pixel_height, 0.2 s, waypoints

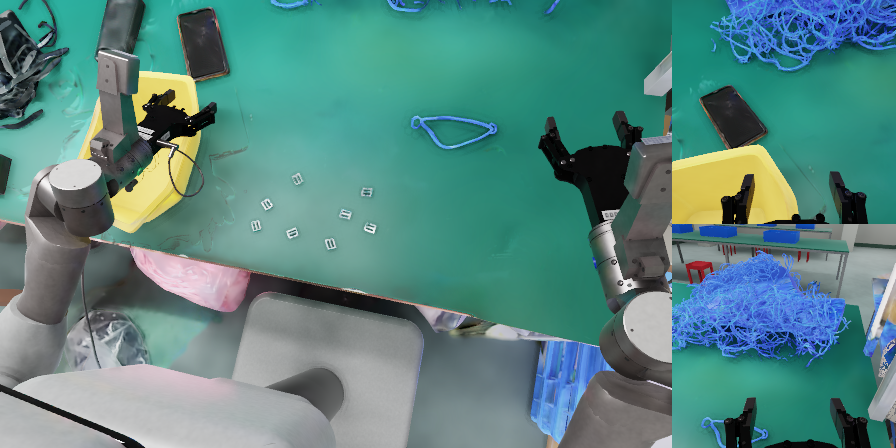R 231 585 246, -4 27 96, 100 -2 5, 70. L -324 718 373, 29 57 77, 94 -1 -35, 70. Camera 873, -11 97 22, 99 12 0

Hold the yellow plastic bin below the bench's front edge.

L190108148498498505482
